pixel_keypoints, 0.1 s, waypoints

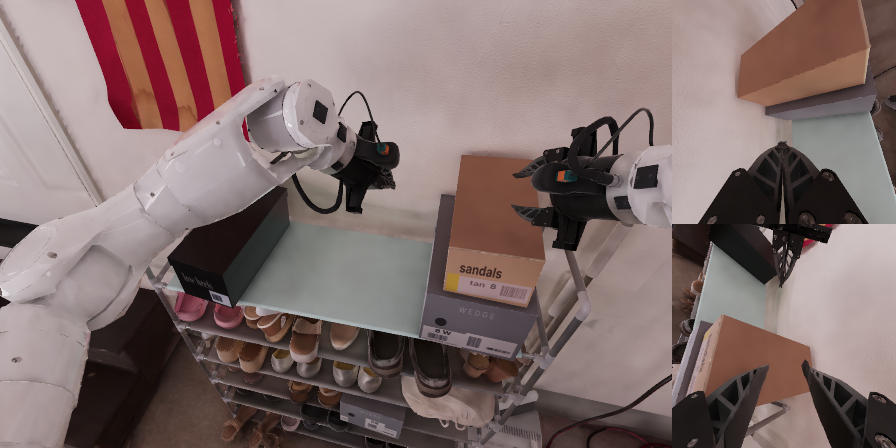R 272 -48 532, -27 -5 96, 16 -99 -1, 42. L 93 -65 643, 61 26 75, -19 97 -17, 0. Camera 859, 0 -73 -68

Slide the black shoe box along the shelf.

R736443506661484503666425508 L491410528533455521535439521
